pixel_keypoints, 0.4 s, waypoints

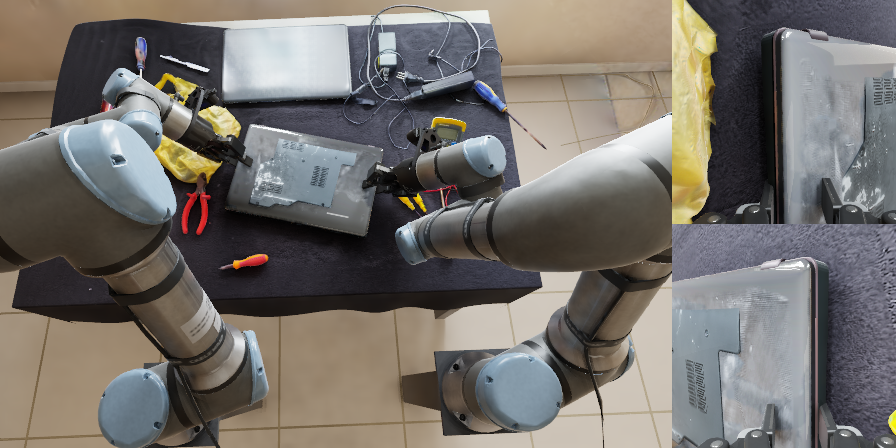R 84 -88 1018, -61 11 78, 76 36 54, 32. L -224 -149 1042, 63 38 68, 74 -4 -67, 36. Camera 953, 0 -35 -94

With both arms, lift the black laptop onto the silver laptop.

R573425484529434487542446484 L364364487413401490401405486
